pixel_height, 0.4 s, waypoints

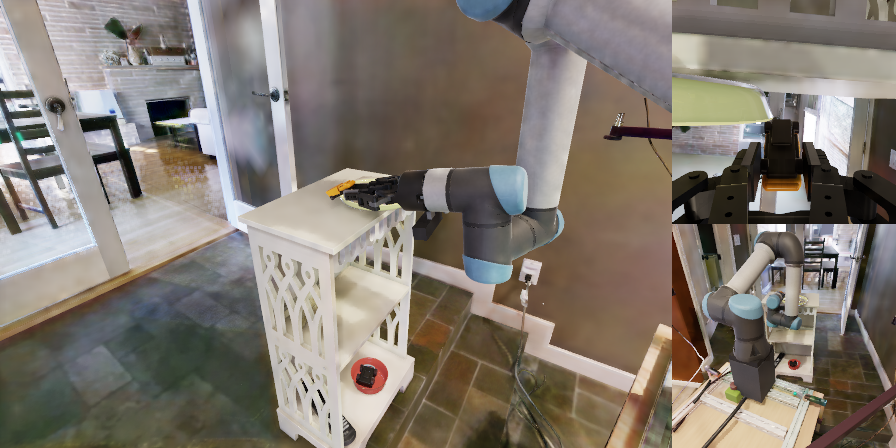R 35 225 639, -82 18 55, -54 9 -84, 27. Camera 278, -2 42 91, 100 4 0

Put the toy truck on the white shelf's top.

R351215027504516521473
